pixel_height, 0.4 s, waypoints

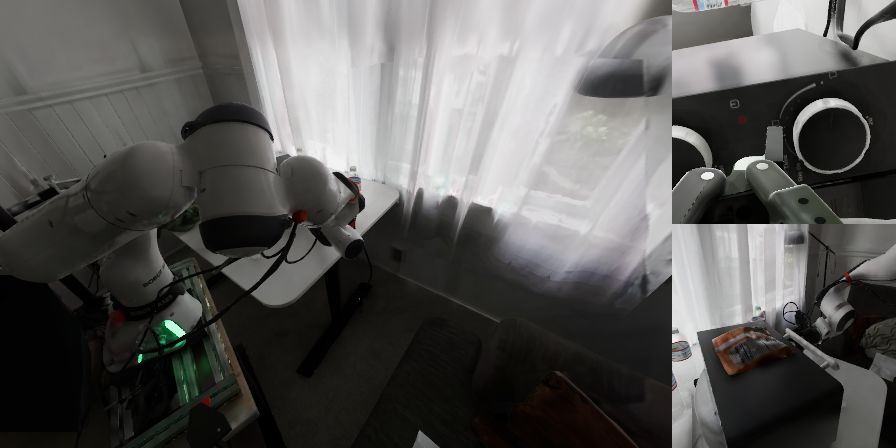R -135 584 830, -45 18 87, -6 97 -23, 60. Camera 657, -4 62 78, 100 7 0

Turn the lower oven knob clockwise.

R308196170500491467499
